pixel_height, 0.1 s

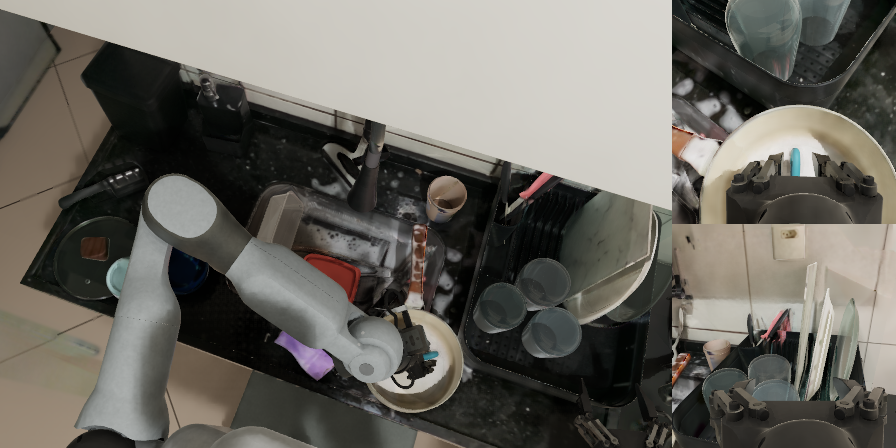R 445 910 86, 8 34 94, 100 0 -8, 89. L 187 1086 163, 49 86 13, 28 -1 -96, 34. Camera 1164, 0 93 37, 100 0 0

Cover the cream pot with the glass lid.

R610385255500500500501 L428348142501501499501
